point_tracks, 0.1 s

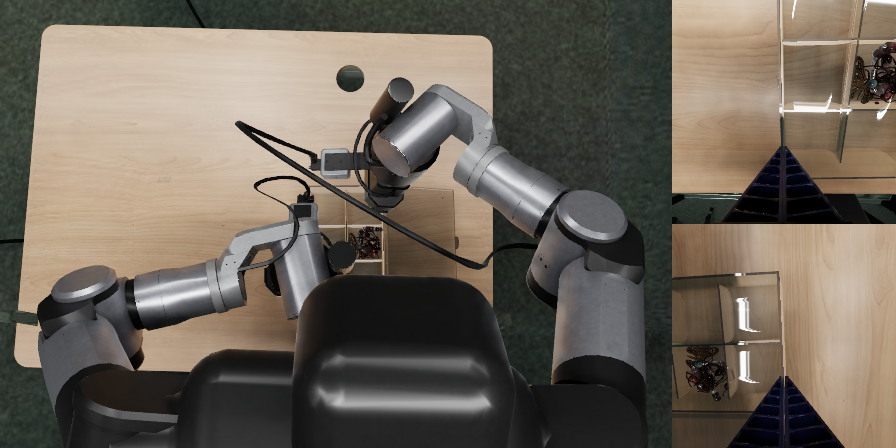R 55 -60 1359, -27 24 93, 0 -97 25, 3. L -42 94 1329, 1 10 100, 100 -1 -1, 2. Camera 1403, 0 -16 -99
0: (394.5, 164.5, 1.247)
1: (369.8, 194.0, 1.356)
2: (369.6, 180.1, 1.361)
10: (306.3, 280.8, 1.210)
11: (316.7, 283.0, 1.329)
12: (302.8, 283.2, 1.329)

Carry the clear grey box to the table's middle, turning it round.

0: (394.5, 163.2, 1.245)
1: (369.7, 191.5, 1.354)
2: (369.5, 179.6, 1.359)
10: (306.3, 280.3, 1.209)
11: (315.9, 282.2, 1.328)
12: (303.3, 282.3, 1.328)
